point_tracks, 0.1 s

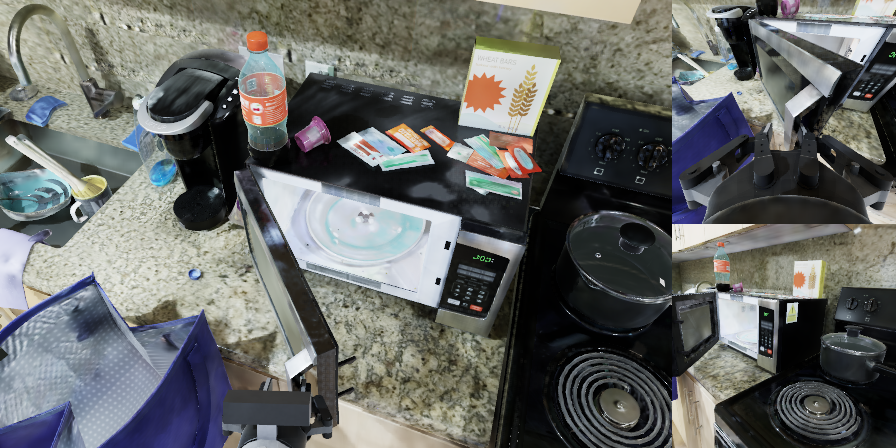R -69 228 690, 3 -21 98, 100 2 -3, 40. Camera 859, 0 -68 -74
0: (272.2, 447.6, 0.573)
1: (263.8, 390.4, 0.691)
2: (307.3, 391.6, 0.689)

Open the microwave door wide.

0: (245.0, 452.2, 0.569)
1: (246.2, 392.3, 0.687)
2: (289.5, 396.1, 0.683)
